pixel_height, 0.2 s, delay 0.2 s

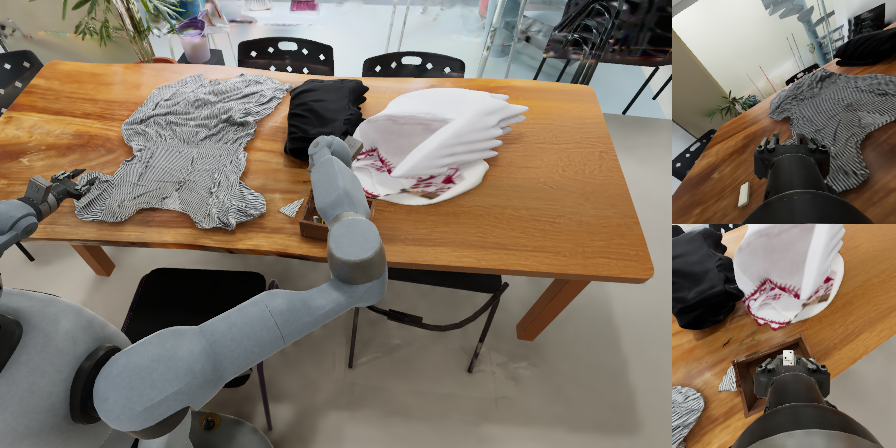R 49 937 794, 21 93 32, 81 2 -59, 25. L -755 932 902, 13 40 91, 84 45 -32, 39. Camera 1035, 0 80 61, 100 0 0

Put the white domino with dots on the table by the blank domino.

R334191123512503509488 L104172108506506507501
